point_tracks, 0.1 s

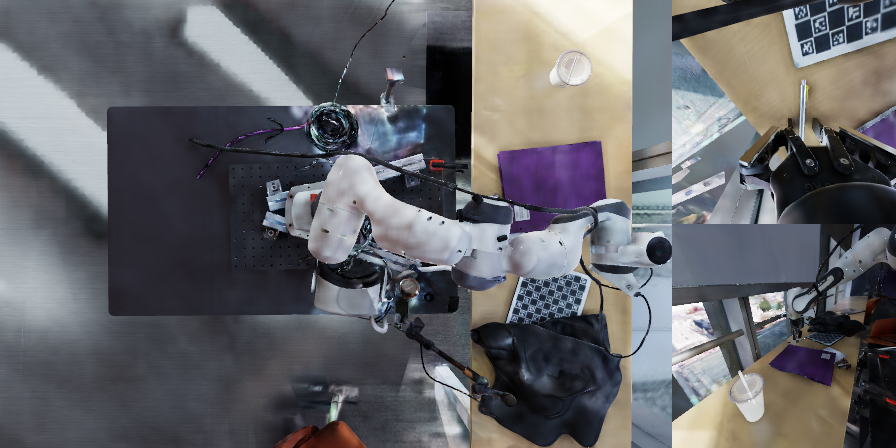R 771 70 1992, 1 2 100, -83 -55 2, 36. Camera 2005, 0 -1 -100
0: (622.6, 249.2, 1.872)
1: (614.2, 254.0, 1.992)
2: (597.6, 243.1, 1.993)

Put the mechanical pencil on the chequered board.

0: (622.6, 249.2, 1.872)
1: (613.6, 253.6, 1.992)
2: (598.2, 243.5, 1.993)
